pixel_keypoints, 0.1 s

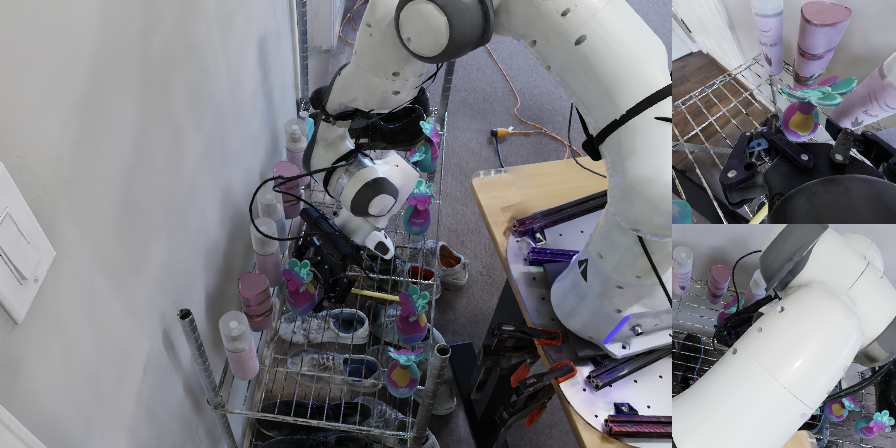R -67 147 1225, -57 77 28, -59 -62 52, 87. Camera 856, -1 -64 -77

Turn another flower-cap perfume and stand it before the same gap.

R502541500482634502455583500
